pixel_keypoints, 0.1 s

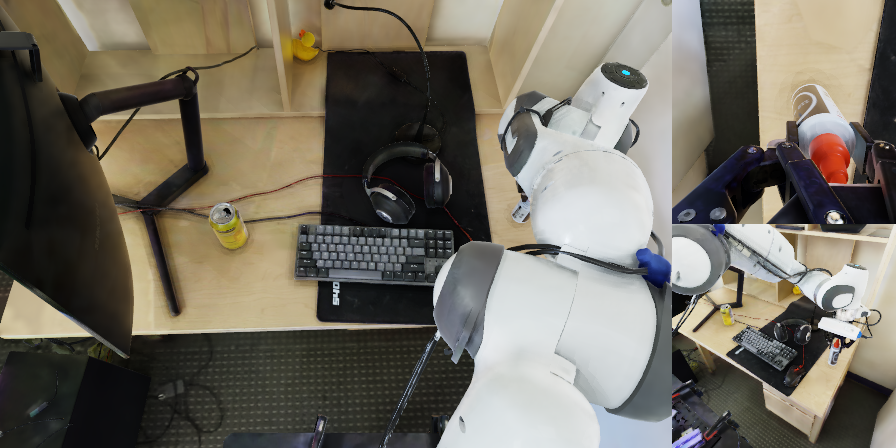R 435 -61 950, 2 47 88, -100 1 1, 41. Camera 936, 0 -45 -89

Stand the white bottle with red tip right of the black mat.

R718412520702458520683458519
